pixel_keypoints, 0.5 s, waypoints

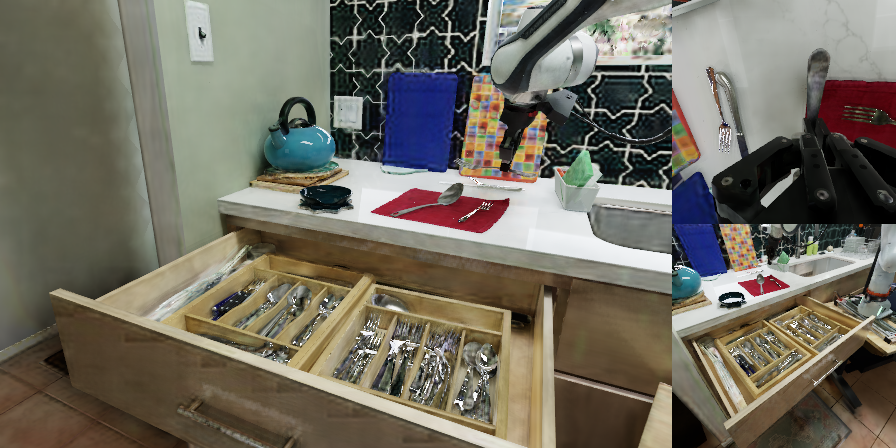R 410 -141 989, 4 79 61, -54 53 -65, 9. Camera 298, 0 -94 -34

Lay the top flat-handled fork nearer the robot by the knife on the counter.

R685349569674412561673417567
